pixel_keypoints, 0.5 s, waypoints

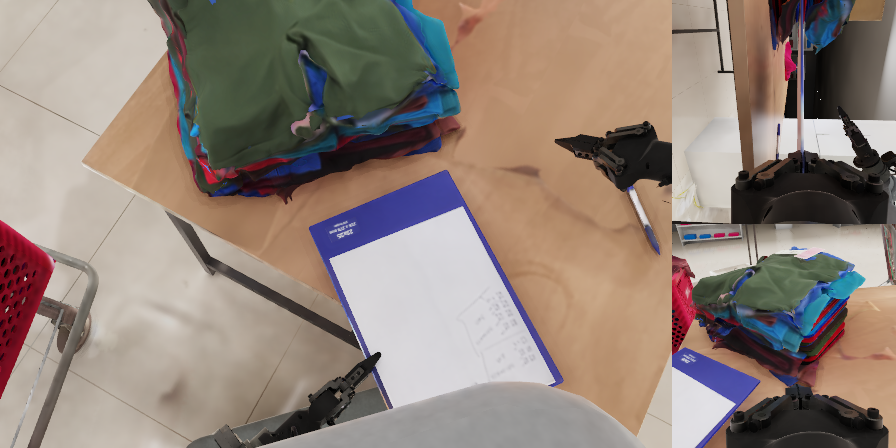R 306 -111 954, -70 -25 67, 57 -76 31, 0. L 55 185 970, 72 -65 24, -2 -36 -93, 4. Camera 1039, 0 -36 -93

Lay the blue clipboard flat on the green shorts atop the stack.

L462749366534642369534647367
